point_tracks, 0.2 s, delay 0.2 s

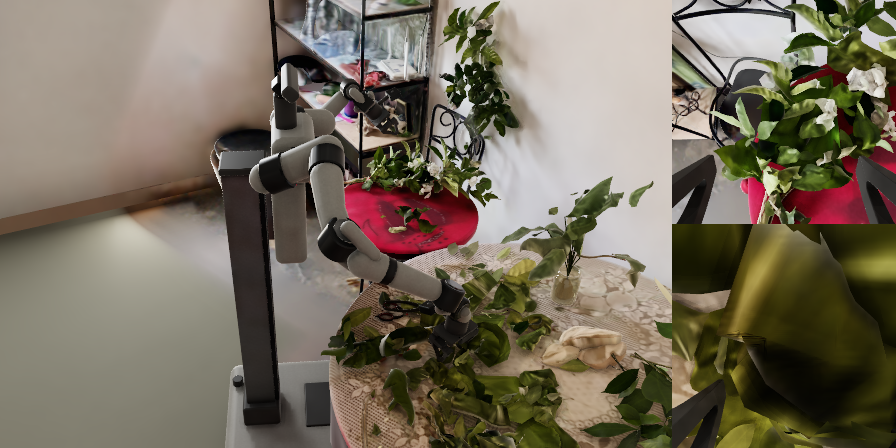R 295 329 1652, -5 79 61, 76 -37 54, 71. L 192 -352 2288, 60 40 70, 42 59 -69, 89. Base. Camera 1256, 0 -83 -56
0: (457.7, 318.6, 1.579)
1: (438.2, 359.6, 1.628)
2: (461.5, 342.9, 1.677)
10: (370.9, 108.4, 2.204)
11: (397.0, 133.2, 2.251)
12: (382.4, 118.6, 2.326)
base: (0.000, 0.000, 0.000)

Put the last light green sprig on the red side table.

0: (457.9, 318.7, 1.580)
1: (440.8, 357.8, 1.634)
2: (459.4, 344.5, 1.673)
10: (370.9, 108.3, 2.204)
11: (396.9, 133.2, 2.251)
12: (382.4, 118.6, 2.326)
